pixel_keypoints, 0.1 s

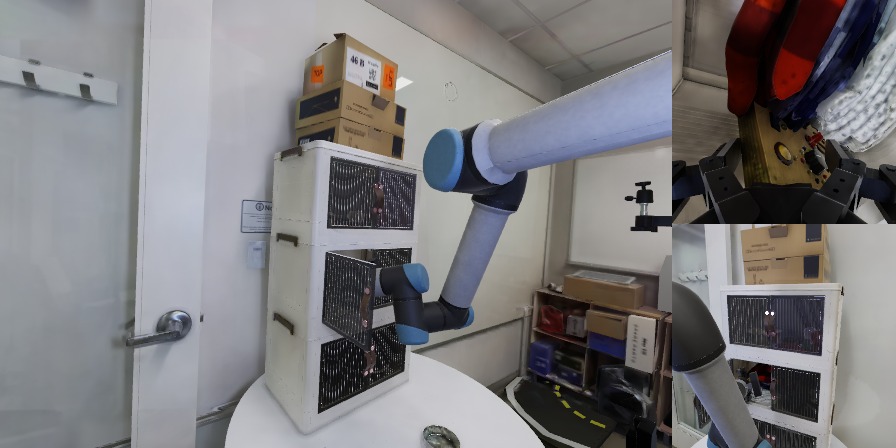R -27 199 832, -83 22 51, 33 94 13, 75. Camera 623, 5 -100 -3

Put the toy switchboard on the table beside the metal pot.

R524590500485578498495614501
